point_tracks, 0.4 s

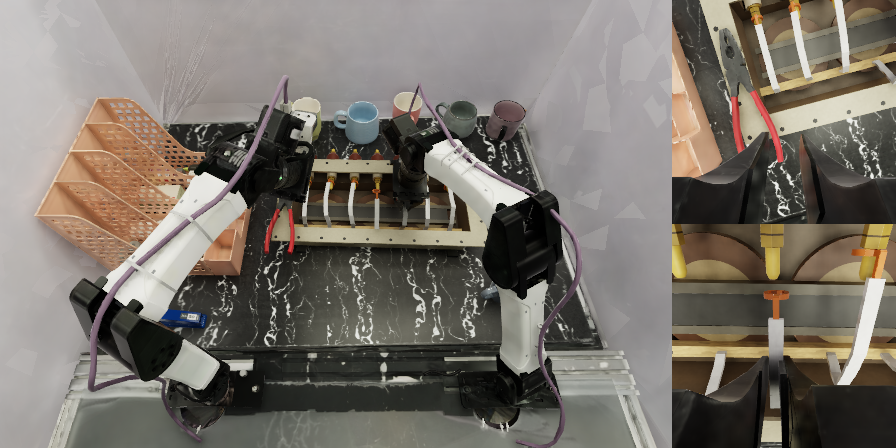R 166 -48 894, 4 23 97, 100 2 -5, 10. L -78 -72 738, 21 -15 97, 96 24 -17, 22. Camera 847, -2 -51 -86
0: (412.3, 188.1, 0.777)
1: (398.3, 204.1, 0.895)
2: (410.5, 204.3, 0.893)
10: (275.1, 192.1, 0.622)
11: (307.0, 190.5, 0.734)
12: (287.6, 185.8, 0.741)

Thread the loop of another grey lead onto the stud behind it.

0: (413.2, 188.1, 0.774)
1: (400.8, 204.6, 0.891)
2: (409.1, 204.8, 0.890)
10: (275.8, 192.4, 0.623)
11: (307.8, 191.1, 0.736)
12: (287.6, 186.2, 0.743)
